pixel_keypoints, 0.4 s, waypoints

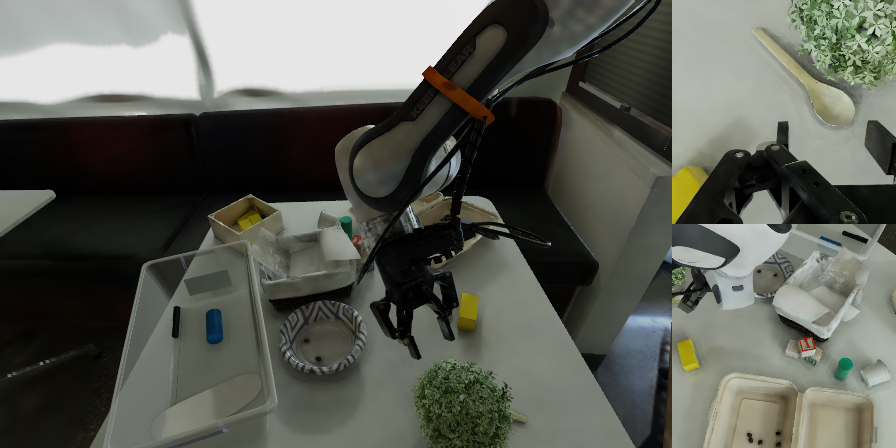R 148 187 562, 35 94 1, -89 34 -32, 57. Camera 544, -7 -82 -57

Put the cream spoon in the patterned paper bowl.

R561590499608683491572715487
